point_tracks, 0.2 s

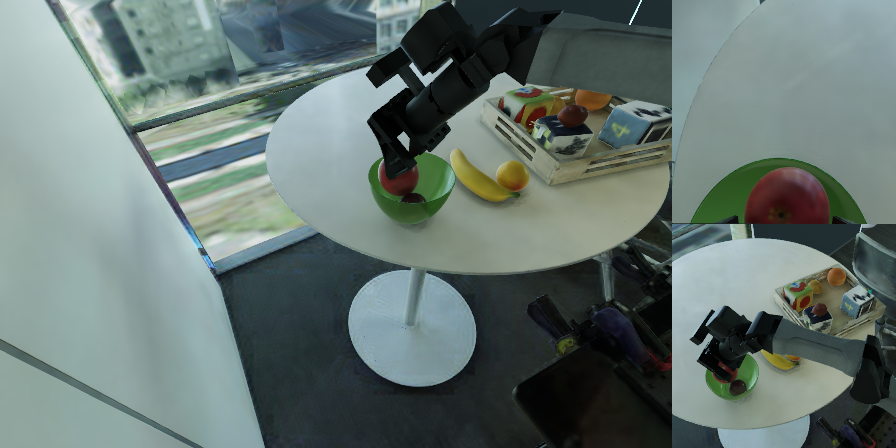R 121 -108 587, -43 26 87, 63 -60 49, 74. Camera 457, -9 -69 -72
0: (453.1, 129.5, 0.482)
1: (389.2, 177.5, 0.564)
2: (417.2, 150.6, 0.609)

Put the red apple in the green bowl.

0: (452.8, 130.5, 0.484)
1: (389.7, 178.9, 0.566)
2: (417.6, 151.9, 0.611)
